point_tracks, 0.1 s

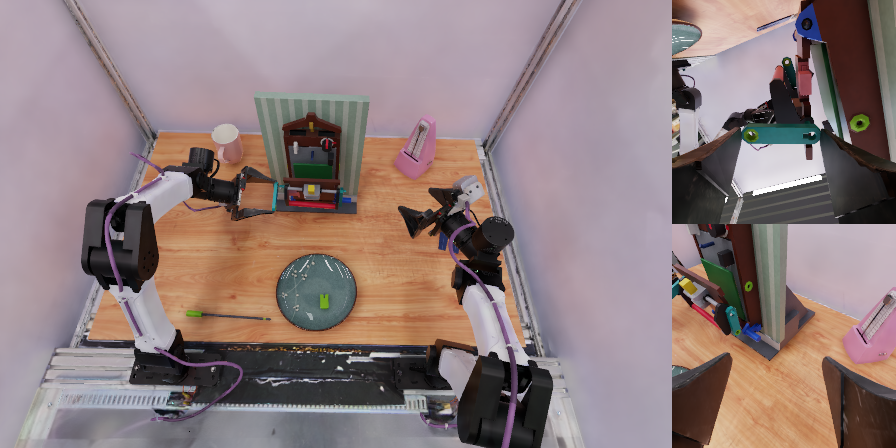R 187 -55 804, -58 -73 36, 81 -50 31, 85. L -169 -69 904, 87 14 47, 7 -98 17, 74. Camera 917, 2 -50 -86
0: (455.8, 239.0, 0.760)
1: (401.1, 210.9, 0.787)
2: (435.3, 189.0, 0.820)
10: (221.8, 187.9, 0.847)
11: (271.7, 179.1, 0.912)
12: (268.0, 214.9, 0.896)

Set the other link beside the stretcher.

0: (455.8, 239.1, 0.760)
1: (400.9, 211.0, 0.787)
2: (435.5, 188.9, 0.820)
10: (224.2, 188.2, 0.847)
11: (273.2, 186.9, 0.909)
12: (271.2, 207.2, 0.900)
